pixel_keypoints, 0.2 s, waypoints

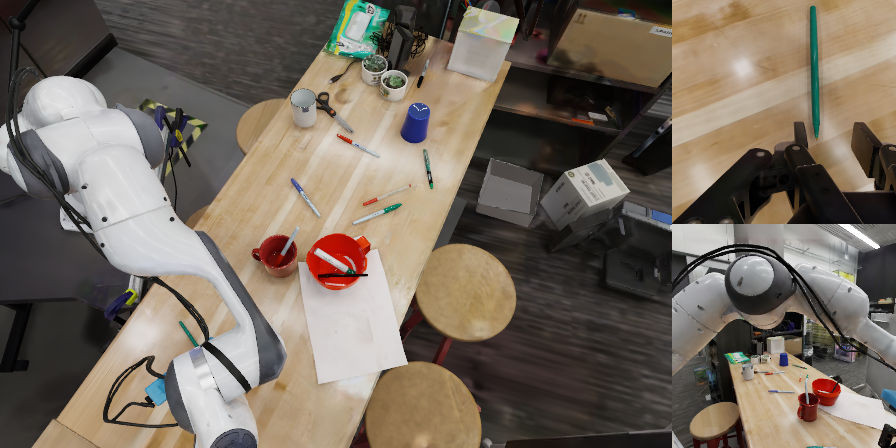R -268 310 912, -38 -2 93, 76 -58 30, 38. Camera 1023, 1 -46 -89

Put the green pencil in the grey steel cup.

R378738530362721528382697525
